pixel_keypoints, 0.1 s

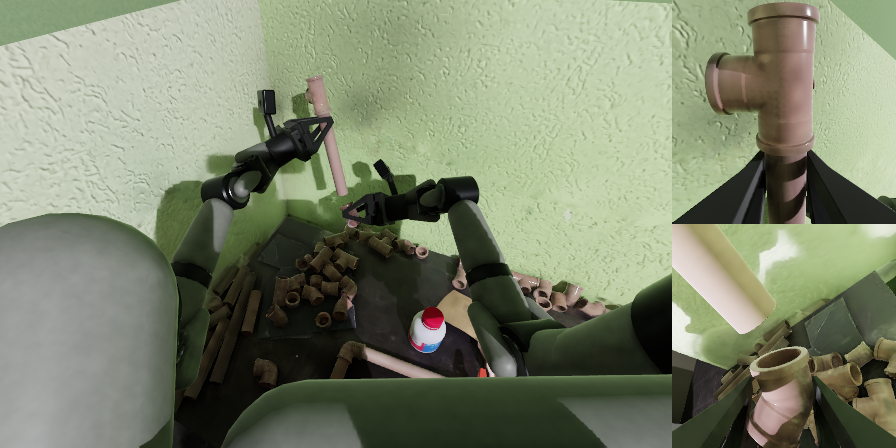R 34 -22 705, -91 12 40, 41 4 91, 41. L -23 -210 621, 79 -57 22, 47 34 -81, 25. Base. Camera 694, -1 -70 -71

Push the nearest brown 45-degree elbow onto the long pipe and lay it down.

R565474499513484525515485472 L441393500491348517487347484 B500500500
